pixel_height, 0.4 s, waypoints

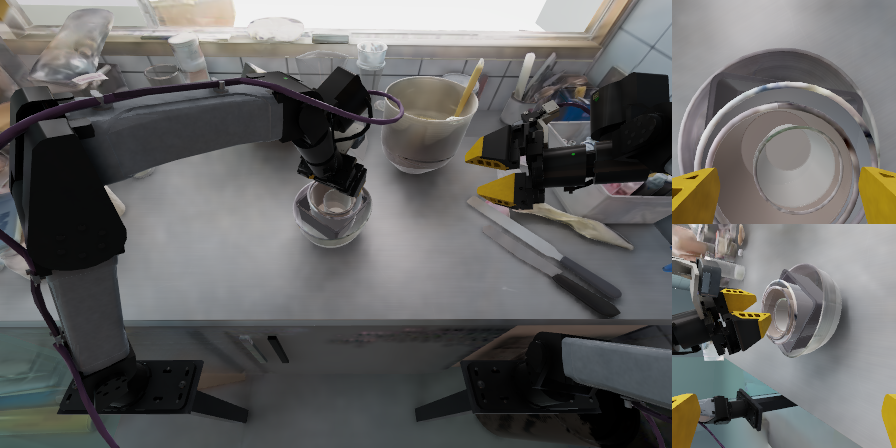R 244 314 352, -77 50 39, 57 81 10, 92. L 6 399 424, 22 89 41, 87 1 -49, 68. Camera 568, 1 79 61, 100 -1 0

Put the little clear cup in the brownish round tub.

R479174254500500500501 L314174224498500502501
